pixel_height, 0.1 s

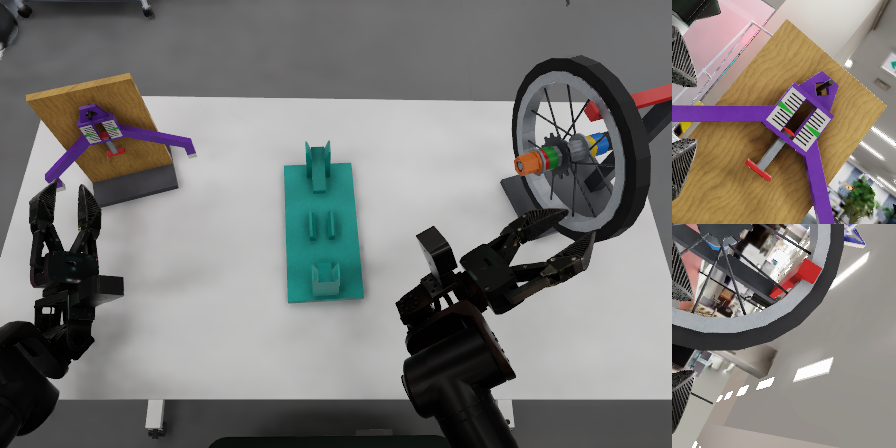R 348 628 299, 83 -30 47, 27 -51 -81, 54. L -419 746 412, -11 -16 98, 60 78 19, 41. Camera 861, 2 90 42, 100 -3 0

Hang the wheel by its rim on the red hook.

done
